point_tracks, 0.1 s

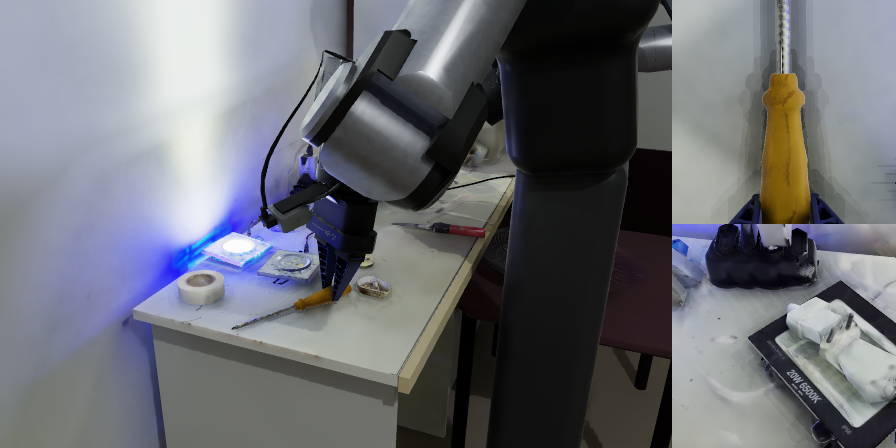R 133 -125 1208, -79 47 40, 24 -36 90, 103. L -7 93 896, -20 94 29, -53 -35 77, 23. Camera 444, 0 -92 -38
0: (462.0, 123.4, 1.160)
1: (401.8, 166.7, 1.152)
2: (411.1, 148.9, 1.263)
10: (348.0, 209.5, 0.861)
11: (322.7, 284.1, 0.913)
12: (338.9, 297.5, 0.879)

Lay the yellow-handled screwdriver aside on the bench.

10: (348.2, 207.0, 0.859)
11: (327.1, 285.5, 0.902)
12: (334.7, 291.7, 0.887)
